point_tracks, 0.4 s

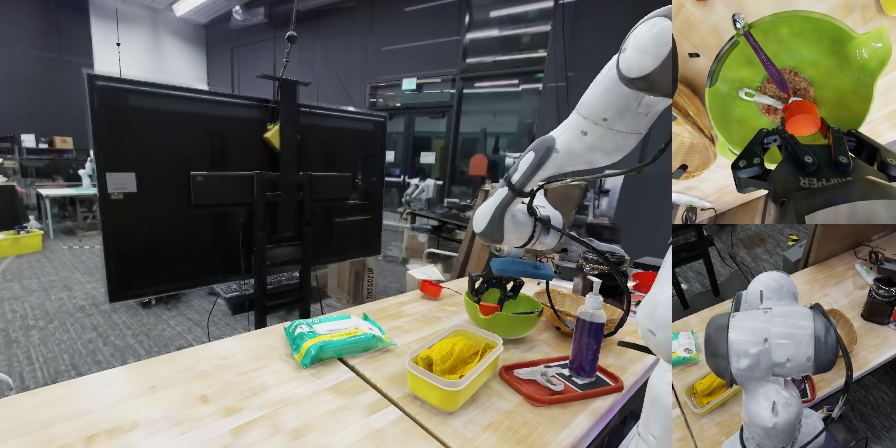R 417 227 922, -10 93 35, -99 -11 2, 60. Camera 429, 3 -98 -18
0: (499.4, 268.0, 0.880)
1: (502.1, 308.2, 0.922)
2: (473.2, 304.9, 0.923)

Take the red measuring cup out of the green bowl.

0: (503.5, 228.8, 0.862)
1: (499.1, 271.2, 0.902)
2: (484.6, 269.6, 0.902)
